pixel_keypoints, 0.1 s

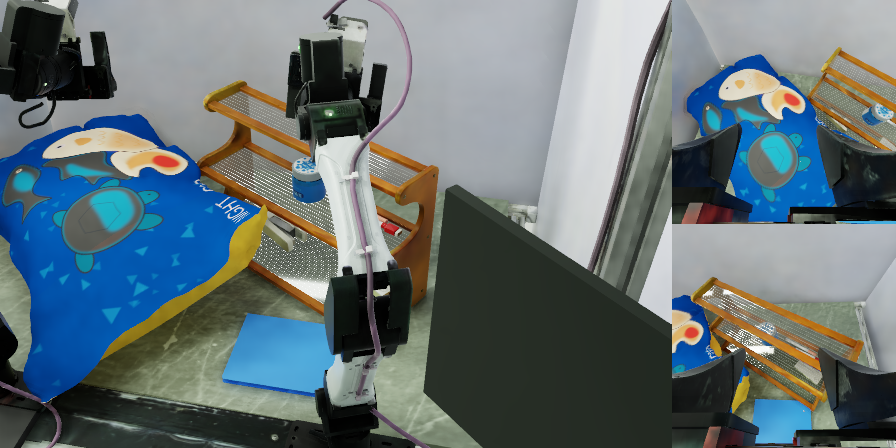R 3 -188 1193, 14 -39 91, 98 17 -7, 88. L -410 -231 1234, 10 -34 94, 99 1 -10, 88. Camera 1030, 0 -79 -61

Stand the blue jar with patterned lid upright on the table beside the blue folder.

R490356503469314502535330501
